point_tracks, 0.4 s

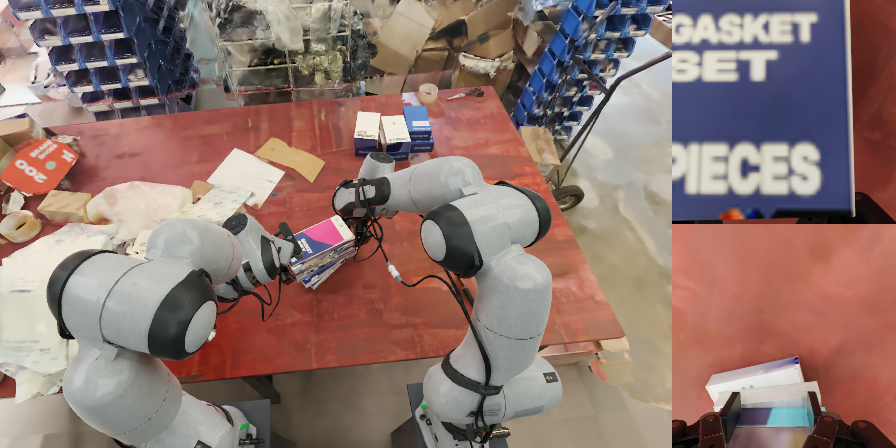R 51 52 1217, -20 66 72, 50 70 -51, 60. L -157 154 1148, 24 44 87, 49 72 -50, 58. Camera 1090, -2 -56 -83
0: (359.7, 215.1, 1.130)
1: (344.8, 230.8, 1.237)
2: (357.1, 247.8, 1.196)
10: (272.4, 258.7, 1.044)
11: (292.4, 281.6, 1.129)
12: (282.2, 262.5, 1.168)

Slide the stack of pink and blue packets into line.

0: (354.2, 213.6, 1.128)
1: (338.5, 230.9, 1.230)
2: (352.8, 246.6, 1.193)
10: (286.4, 258.0, 1.020)
11: (307.4, 278.9, 1.108)
12: (293.9, 261.0, 1.144)
